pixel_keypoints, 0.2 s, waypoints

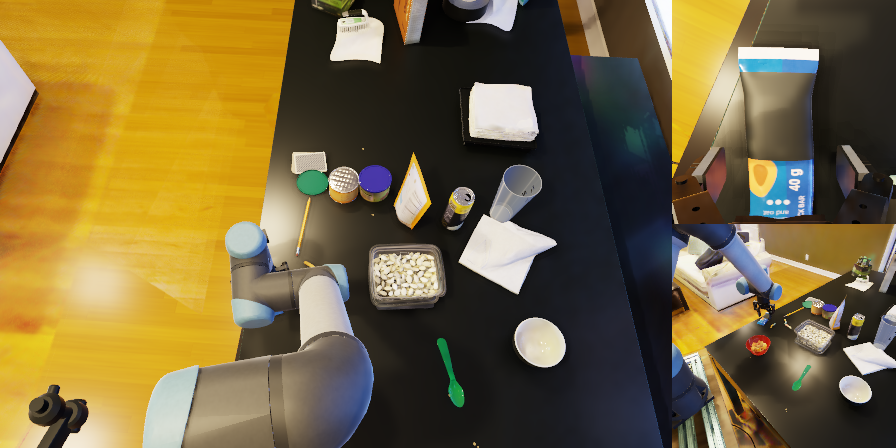R -176 160 1138, 0 45 89, 93 -32 16, 66. Camera 1116, 0 -46 -89

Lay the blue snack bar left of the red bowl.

R424573509412608508448589509
